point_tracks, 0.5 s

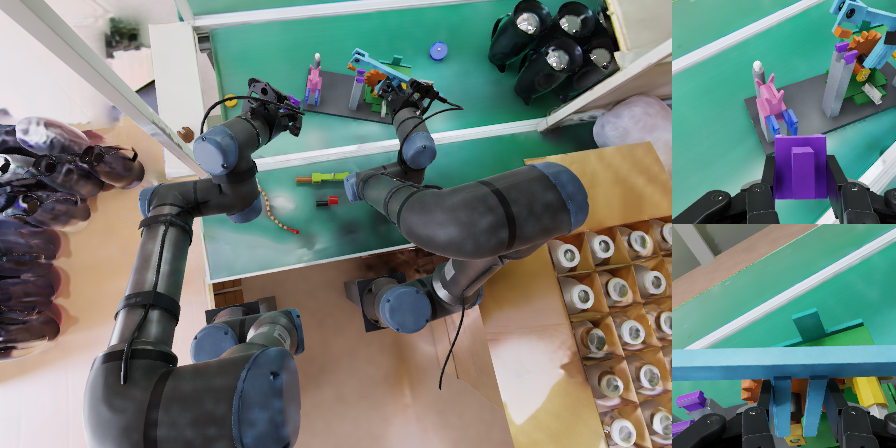R 168 -413 911, -10 -81 58, 88 20 43, 37. L -116 -292 778, 32 -55 77, 87 50 0, 34. Camera 994, 8 -15 -99
0: (402.2, 108.1, 0.842)
1: (385.0, 80.3, 0.899)
2: (400.5, 87.8, 0.924)
10: (266.4, 122.2, 0.685)
11: (299.3, 113.4, 0.778)
12: (280.6, 102.7, 0.778)

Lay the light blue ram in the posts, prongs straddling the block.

0: (399.1, 108.0, 0.843)
1: (388.1, 82.9, 0.909)
2: (393.7, 85.4, 0.917)
10: (266.4, 122.3, 0.685)
11: (293.4, 110.1, 0.778)
12: (286.5, 106.1, 0.778)
